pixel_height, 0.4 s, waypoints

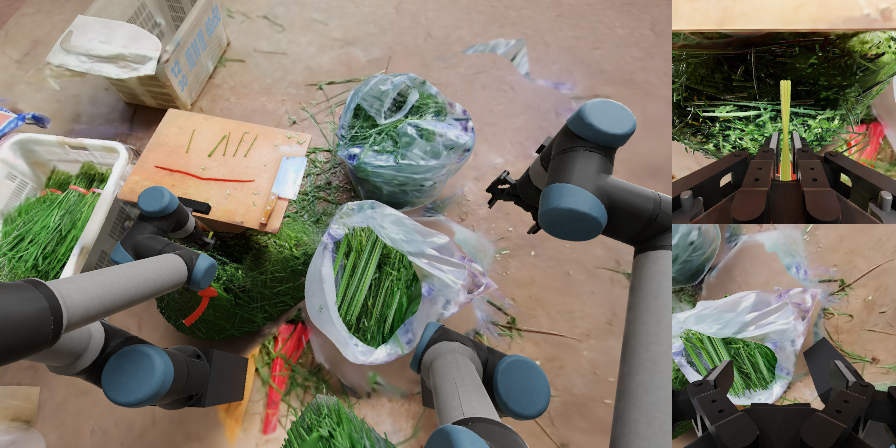R 364 665 320, 1 100 -2, 74 -2 -67, 85. L -413 961 369, 0 100 0, 97 0 -24, 10. Camera 1369, -1 91 42, 100 1 0

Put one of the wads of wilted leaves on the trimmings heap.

R511217704 L214259305500500500490
